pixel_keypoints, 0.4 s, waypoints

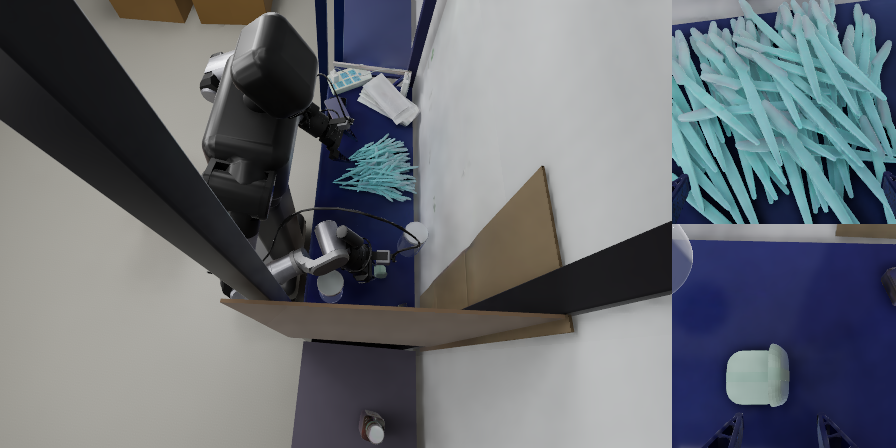R 131 160 1111, 56 34 76, -4 92 -38, 41. L 67 -287 1277, 79 40 46, -24 89 -38, 103. Camera 1176, 0 -39 -92

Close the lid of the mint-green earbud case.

R527555553545564540545584537
